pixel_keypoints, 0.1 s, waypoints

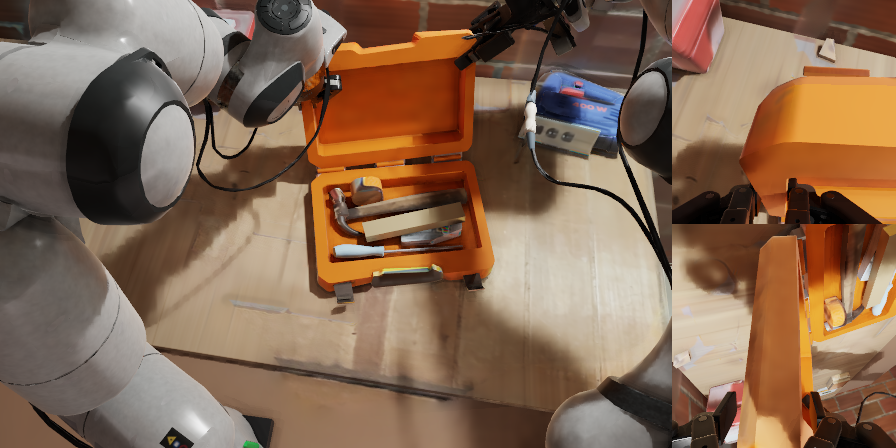R 222 -304 986, -71 46 53, -12 66 -74, 64. L -54 -226 1019, 3 10 99, 99 -12 -2, 23. Camera 915, -8 -52 -85

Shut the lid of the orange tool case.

R680183502621234503623266499 L467283500493315500453323500
